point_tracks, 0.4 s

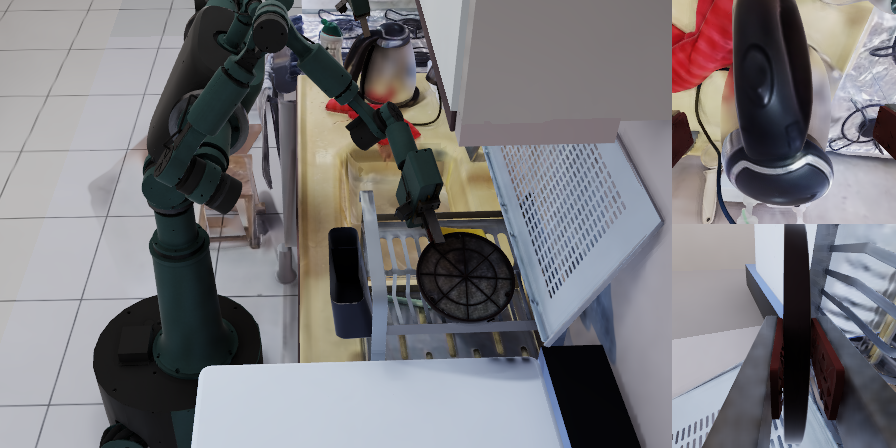R 178 28 1475, 25 85 -46, -9 49 87, 11. L 69 -538 2247, 23 71 67, -24 -63 74, 85. Base. Head 20 49. Camera 1270, 0 -77 -64
0: (416.6, 183.3, 1.530)
1: (438.4, 235.6, 1.462)
2: (435.0, 243.9, 1.488)
10: (351.6, -16.2, 2.167)
11: (356.5, 15.3, 2.287)
12: (366.7, 32.8, 2.208)
base: (0.000, 0.000, 0.000)
head: (0.350, 0.851)

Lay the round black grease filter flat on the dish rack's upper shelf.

0: (416.5, 190.1, 1.537)
1: (440.5, 237.2, 1.452)
2: (432.7, 255.6, 1.513)
10: (351.6, -16.2, 2.167)
11: (356.5, 15.2, 2.287)
12: (366.7, 32.9, 2.208)
base: (0.000, 0.000, -0.001)
